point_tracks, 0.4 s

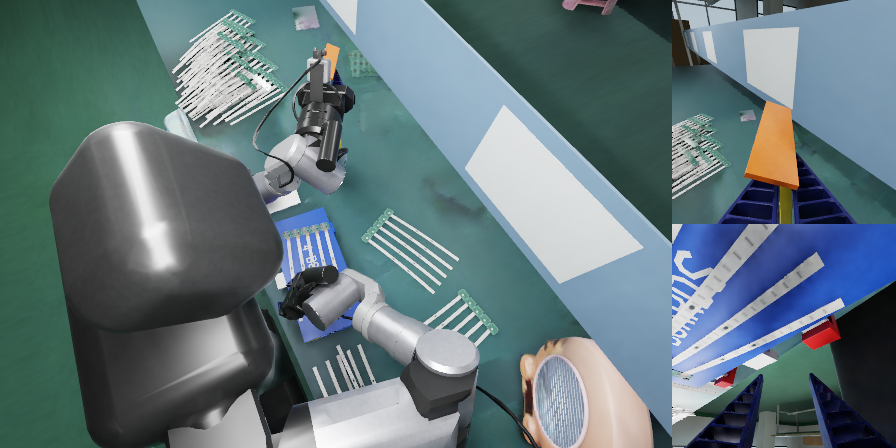R -137 189 892, -43 19 88, -38 85 -36, 49. L -7 -348 768, 15 -87 47, 99 11 -12, 12. Camera 969, 0 -42 -91
0: (299.9, 294.6, 0.786)
1: (290.6, 282.8, 0.905)
2: (279.4, 306.7, 0.880)
10: (324.4, 110.1, 0.712)
11: (339.7, 73.6, 0.766)
12: (326.3, 72.8, 0.770)

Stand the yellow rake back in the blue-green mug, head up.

0: (299.9, 294.5, 0.786)
1: (290.7, 282.5, 0.905)
2: (279.3, 306.7, 0.879)
10: (329.4, 116.5, 0.712)
11: (337.6, 78.9, 0.768)
12: (329.0, 78.6, 0.769)
